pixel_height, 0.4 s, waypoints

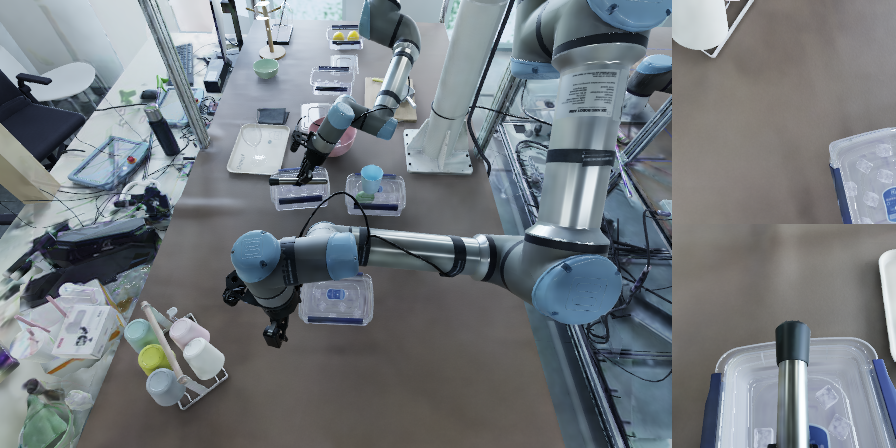R -136 914 855, -50 86 -9, -3 8 100, 23. L -106 764 284, 6 100 3, 28 -5 96, 88. Camera 1015, 0 81 59, 100 0 0

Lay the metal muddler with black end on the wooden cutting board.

R300141257500546500477
